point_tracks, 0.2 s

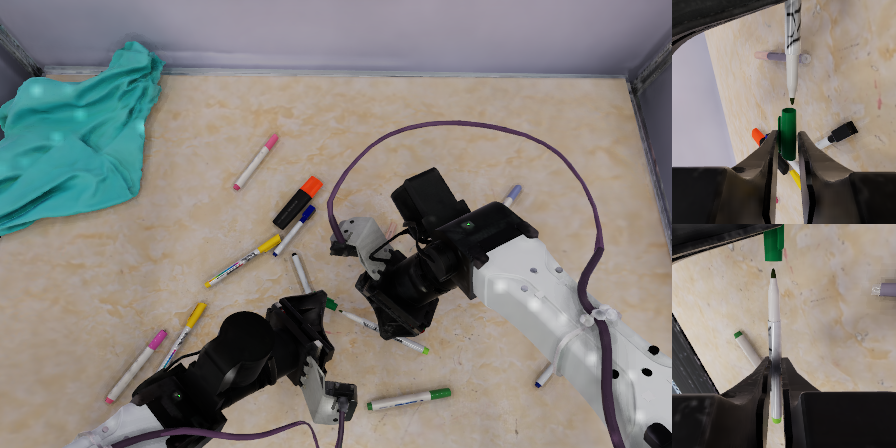R 68 140 653, -53 46 71, 40 -60 69, 9. L -22 114 667, 73 -25 64, -22 80 55, 13. Camera 747, -1 -36 -93
0: (446.4, 295.0, 0.568)
1: (381.8, 334.5, 0.642)
2: (388.8, 318.7, 0.663)
10: (247.5, 339.7, 0.591)
11: (317.8, 313.7, 0.677)
12: (322.4, 296.9, 0.658)

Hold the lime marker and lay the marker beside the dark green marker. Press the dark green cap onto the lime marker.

0: (446.4, 295.0, 0.568)
1: (382.9, 332.0, 0.646)
2: (387.7, 321.1, 0.659)
10: (248.5, 340.4, 0.591)
11: (319.3, 311.2, 0.674)
12: (322.1, 301.1, 0.663)
